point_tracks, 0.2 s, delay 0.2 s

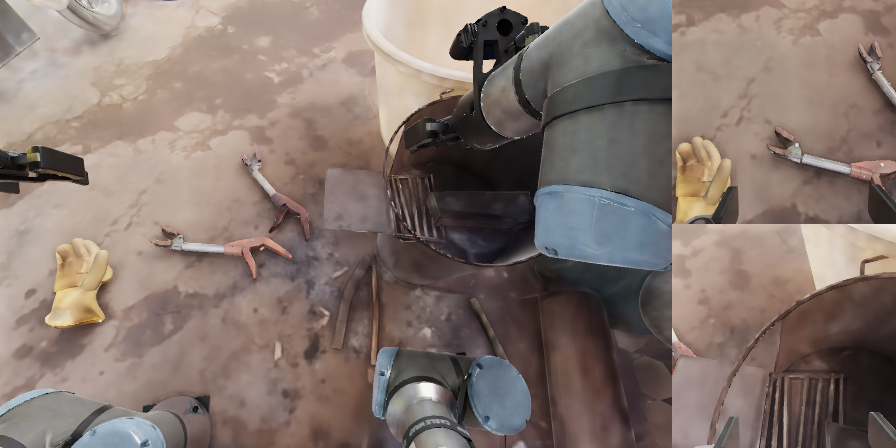R 166 -129 465, -12 0 99, 99 -12 12, 88. L -413 -60 413, -13 6 99, 98 -14 14, 88. Camera 752, 6 -46 -88
0: (483.7, 118.5, 0.346)
1: (405.9, 148.0, 0.459)
2: (467.8, 142.5, 0.471)
10: (-46.0, 159.5, 0.294)
11: (93.4, 178.2, 0.421)
12: (10.9, 187.3, 0.406)

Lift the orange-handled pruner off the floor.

10: (97.5, 184.4, 0.424)
11: (156.4, 200.3, 0.550)
12: (112.5, 224.1, 0.522)
